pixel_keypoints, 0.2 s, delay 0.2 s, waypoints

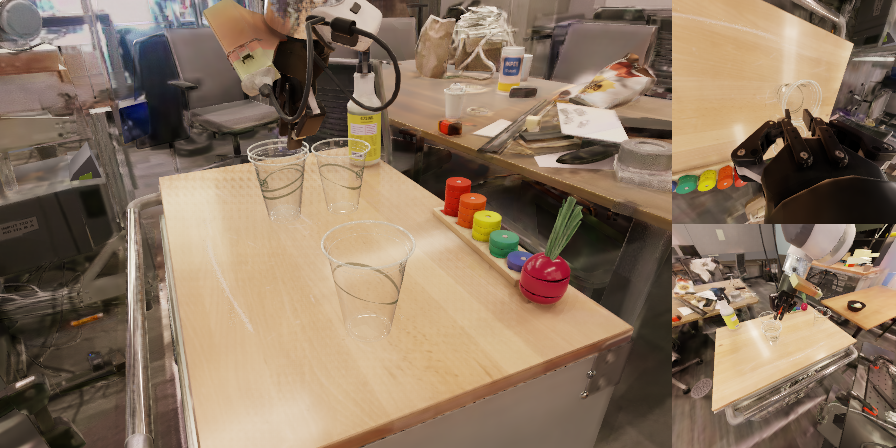R -65 -128 648, -15 64 75, -45 -72 52, 28. Camera 334, -3 -88 -47

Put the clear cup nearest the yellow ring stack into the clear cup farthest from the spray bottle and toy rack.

R482224362478378374461341385
